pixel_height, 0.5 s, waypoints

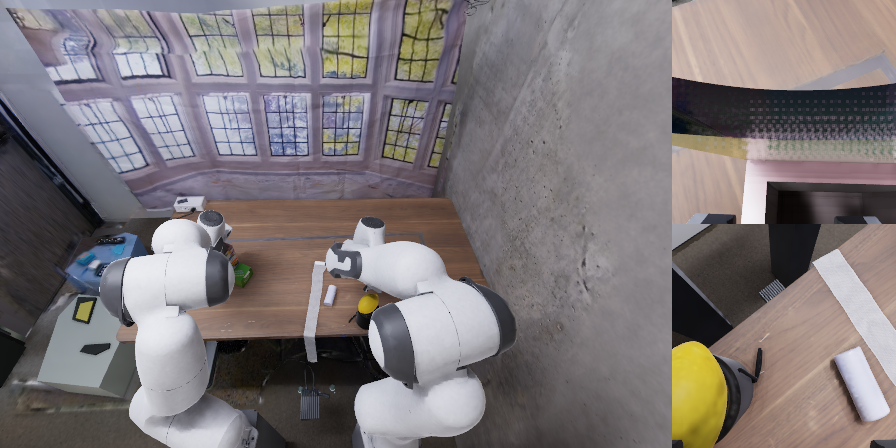R 82 914 537, -11 99 -12, -79 -2 61, 71. L -478 945 667, -34 93 15, 40 0 92, 37. Camera 1117, 1 75 66, 100 -1 0

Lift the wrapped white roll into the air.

R336267102460458518502 L206238281499500500499
